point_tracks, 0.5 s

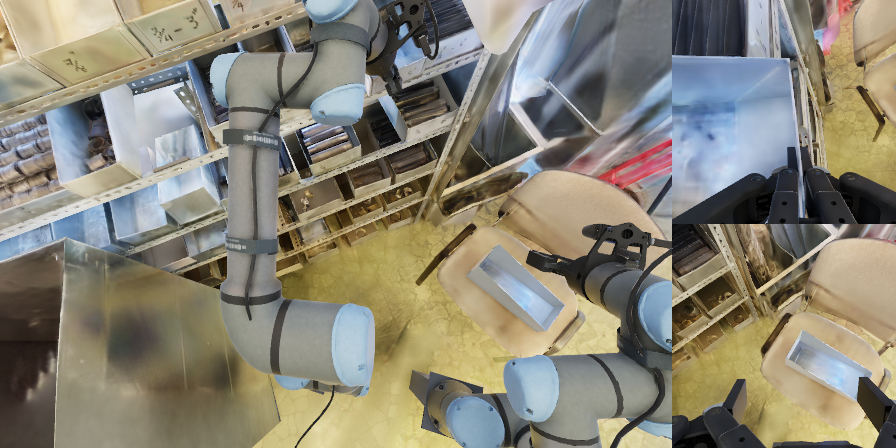R 466 75 640, 21 -13 97, 96 21 -18, 88. L 131 -319 661, 46 -6 89, 32 94 -10, 4. Camera 1760, -10 -36 -93
0: (590.7, 276.0, 0.523)
1: (528.8, 253.7, 0.649)
2: (584.3, 265.3, 0.630)
10: (377.1, 54.3, 0.555)
11: (397.5, 83.1, 0.660)
12: (393.8, 73.3, 0.663)

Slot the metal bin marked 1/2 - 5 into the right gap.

10: (373.1, 52.3, 0.571)
11: (392.1, 76.8, 0.677)
12: (389.1, 68.4, 0.678)
